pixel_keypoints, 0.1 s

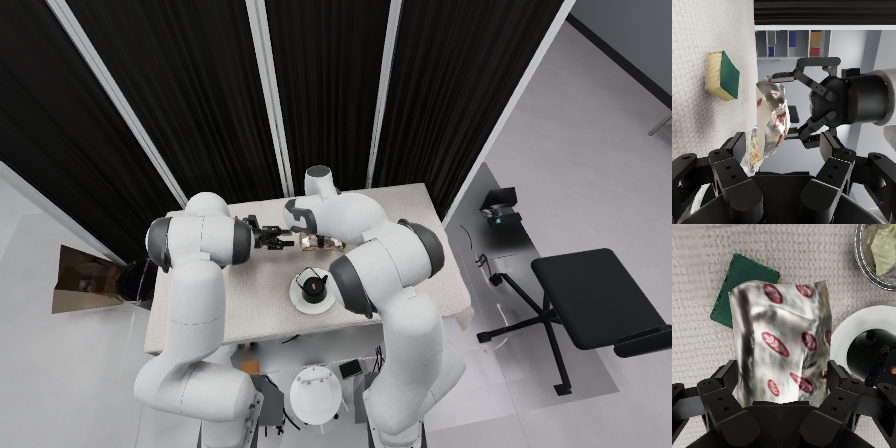R -60 48 1179, -2 63 78, 8 78 -62, 80. L -169 53 1163, 100 -1 3, 2 -55 -84, 72. Camera 1133, 2 -55 -84

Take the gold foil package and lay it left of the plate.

R483487489484504487484532493 L423522500454513504456529496
